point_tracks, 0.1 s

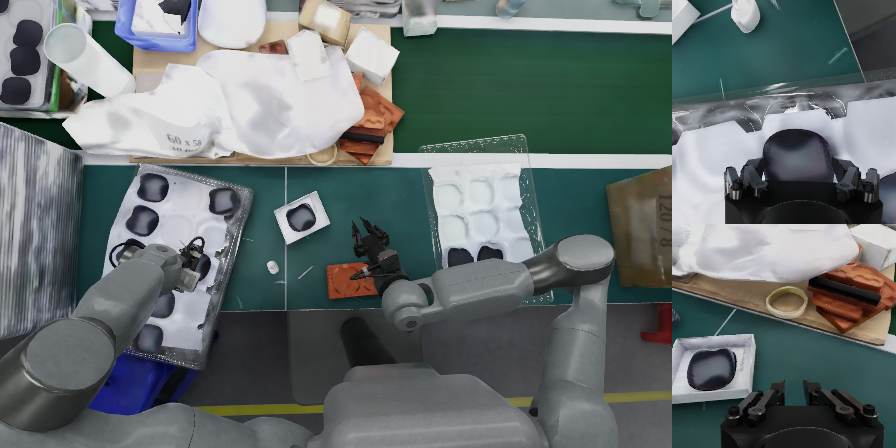R 58 -7 1029, -30 -57 77, 92 -38 8, 23. L -369 113 1011, -5 8 100, -37 93 -9, 76. Camera 1128, 5 -8 -100
0: (374.3, 249.4, 0.937)
1: (350.2, 224.5, 1.027)
2: (364.9, 218.5, 1.031)
10: (179.2, 268.8, 0.892)
11: (188.0, 284.3, 1.007)
12: (202.6, 250.2, 1.016)

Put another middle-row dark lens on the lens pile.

0: (374.3, 249.4, 0.937)
1: (350.2, 224.5, 1.027)
2: (365.0, 218.5, 1.030)
10: (178.7, 268.8, 0.892)
11: (188.5, 282.1, 1.007)
12: (201.2, 252.4, 1.015)
